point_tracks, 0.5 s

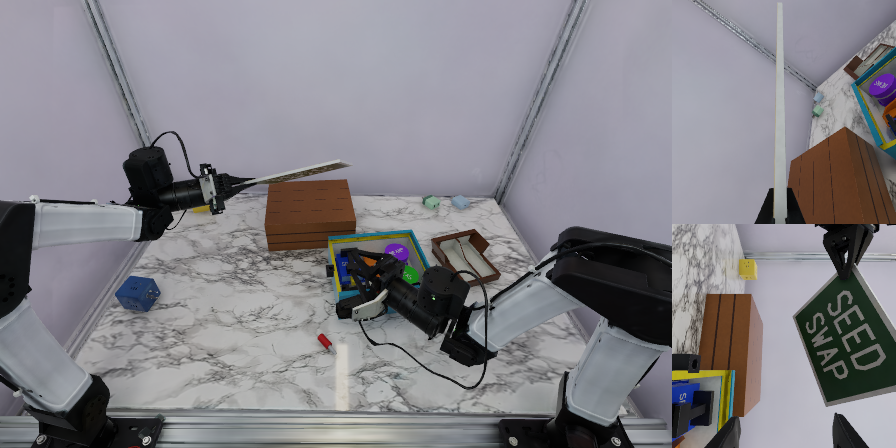R 43 84 654, -71 -46 53, 2 -77 -64, 52. L -182 -88 684, 92 -23 31, 21 97 10, 6. Camera 658, 1 -76 -64
0: (406.1, 299.6, 0.591)
1: (356.2, 276.9, 0.677)
2: (358.2, 252.8, 0.631)
10: (190.2, 194.1, 0.647)
11: (251.7, 188.8, 0.685)
12: (248.8, 176.8, 0.683)

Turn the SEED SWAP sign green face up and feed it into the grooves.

0: (406.1, 299.6, 0.591)
1: (356.2, 276.9, 0.677)
2: (358.2, 252.6, 0.631)
10: (189.1, 196.2, 0.645)
11: (250.2, 186.7, 0.673)
12: (248.8, 184.0, 0.690)
